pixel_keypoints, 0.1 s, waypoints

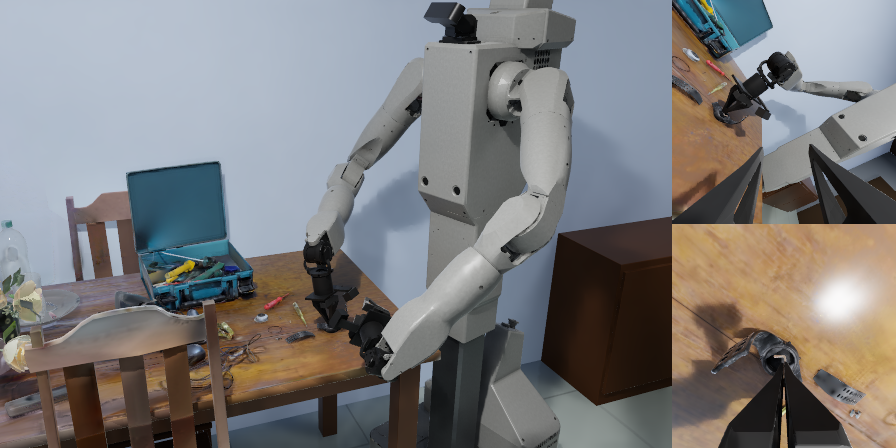R -21 279 1748, 16 95 25, -50 30 -81, 1. L 70 214 1506, -16 -45 88, 46 -82 -33, 52. Base. Head -23 60. Camera 894, 0 -94 -34

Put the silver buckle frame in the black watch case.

R487587499495643497493646501 L538671500536608499520645501 B500500501 E500499
